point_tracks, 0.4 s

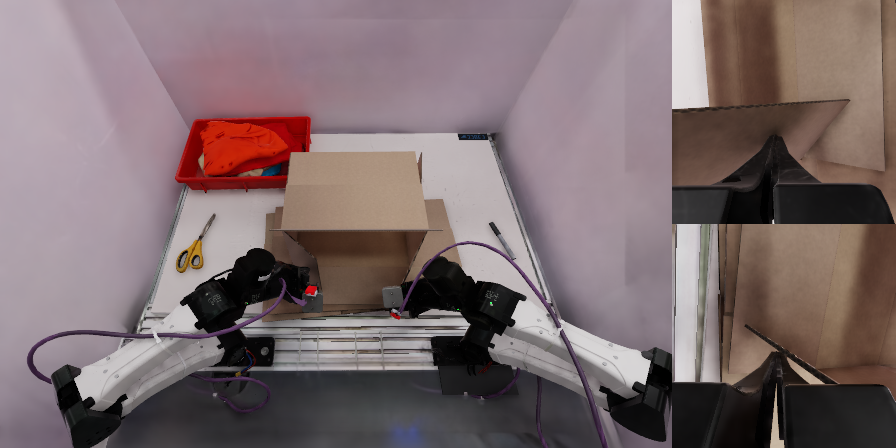R 176 171 791, -60 13 79, -14 -99 5, 0. L -75 117 763, 74 -8 67, -4 99 16, 0. Camera 855, -2 -51 -86
0: (445.2, 292.6, 0.697)
1: (404.8, 294.2, 0.791)
2: (403.6, 286.4, 0.792)
10: (262.3, 280.5, 0.683)
11: (305.7, 274.7, 0.765)
12: (305.8, 266.9, 0.761)

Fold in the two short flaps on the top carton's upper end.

0: (439.5, 282.0, 0.692)
1: (396.3, 278.1, 0.782)
2: (395.8, 270.4, 0.779)
10: (267.3, 276.6, 0.697)
11: (309.5, 267.3, 0.777)
12: (309.3, 259.9, 0.772)
